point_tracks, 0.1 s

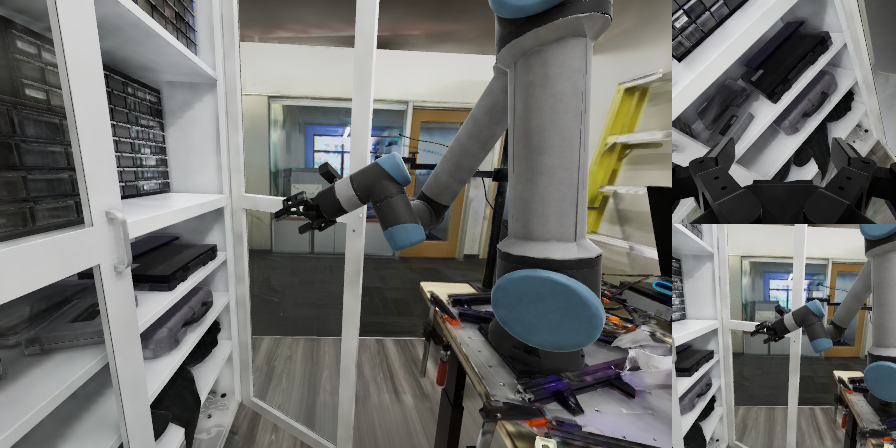R -115 0 628, -84 39 37, 51 36 78, 85. Camera 371, 4 -98 -21
0: (329.9, 203.7, 0.584)
1: (275.0, 215.9, 0.588)
2: (302.8, 231.2, 0.669)

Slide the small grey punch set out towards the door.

0: (304.1, 223.3, 0.577)
1: (246.8, 231.4, 0.574)
2: (276.0, 253.5, 0.646)
